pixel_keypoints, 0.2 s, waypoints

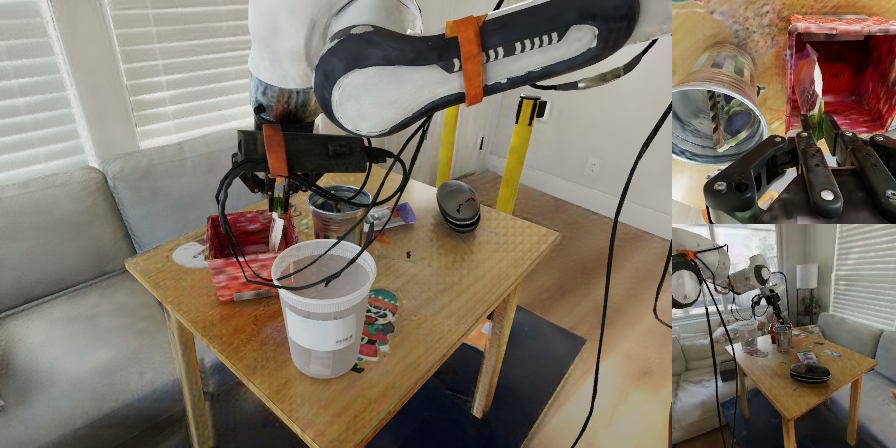R -86 -33 642, -15 65 74, -97 4 -23, 18. Camera 435, 0 -85 -52

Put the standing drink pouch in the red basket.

R446371499447468495434469502
